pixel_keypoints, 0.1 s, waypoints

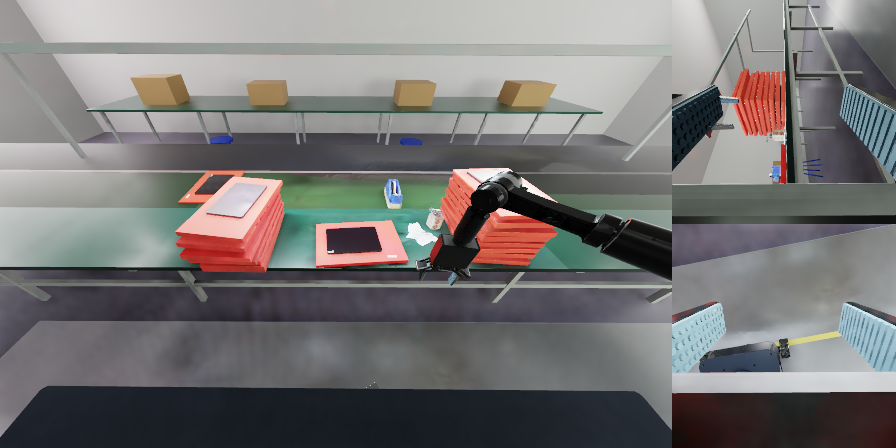R 326 185 711, 2 68 73, 98 11 -13, 84. L 113 469 605, 91 -27 32, 0 76 65, 84. Base. Camera 762, 0 -76 -65

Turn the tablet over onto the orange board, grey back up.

R611553498582580499615587500 L502785501538756501542742500 B519507506
